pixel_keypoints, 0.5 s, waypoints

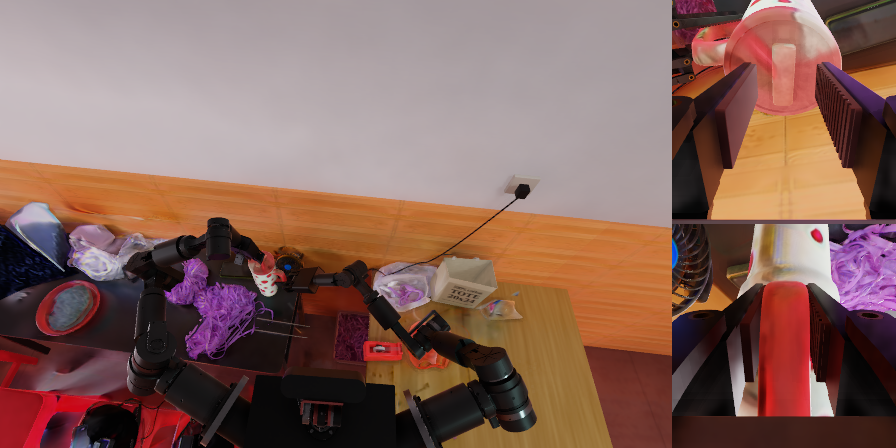R -226 230 1430, -72 12 68, -37 76 -53, 21. L -296 127 1292, 6 35 93, -94 -30 18, 36. Camera 1464, 3 -57 -82

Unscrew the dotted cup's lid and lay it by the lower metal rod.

R464584499446580497442589502 L415541537419551533430557534
